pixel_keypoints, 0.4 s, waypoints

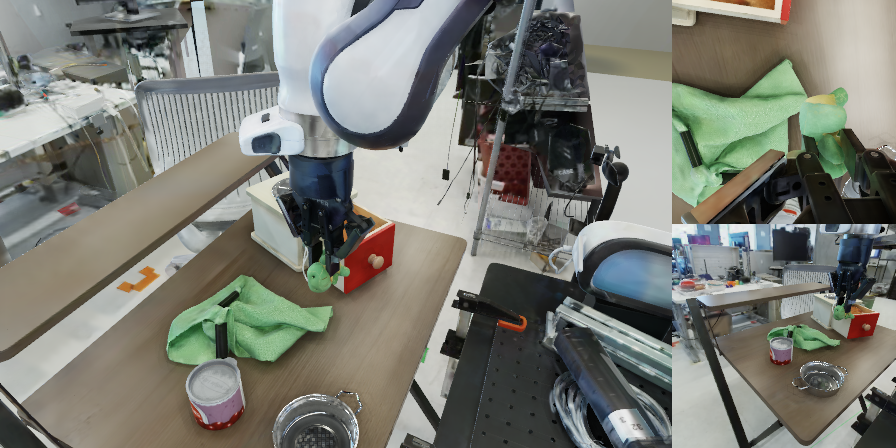R -16 51 608, 1 83 55, 79 33 -52, 24. Camera 528, 0 -83 -56

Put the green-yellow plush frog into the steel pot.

R471605283469719302481734318
